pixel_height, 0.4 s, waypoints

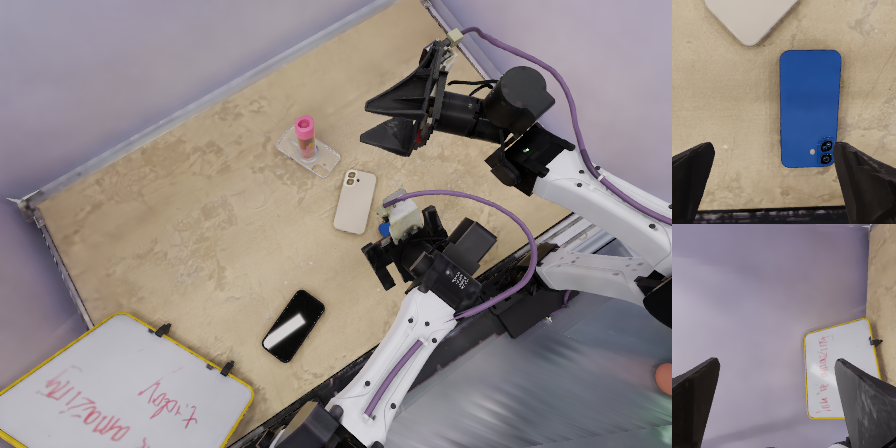R 52 490 255, -98 0 22, 0 100 -1, 90. L 127 714 91, -27 83 49, 85 -4 53, 90. Camera 837, 0 98 20, 100 0 0

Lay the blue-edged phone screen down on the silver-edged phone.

R372120346 L389272140496500504501
